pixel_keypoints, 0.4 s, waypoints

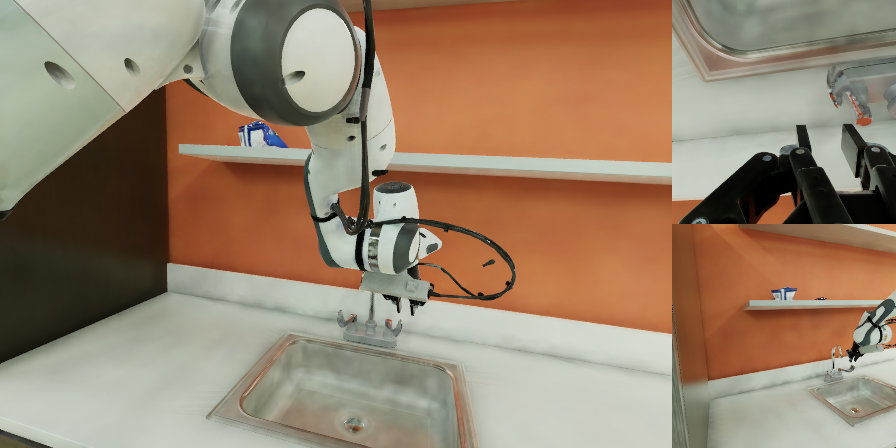R 173 208 814, 19 81 55, -91 -7 42, 30. Camera 454, 5 -99 -15

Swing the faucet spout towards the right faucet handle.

R534540464557602455524594475
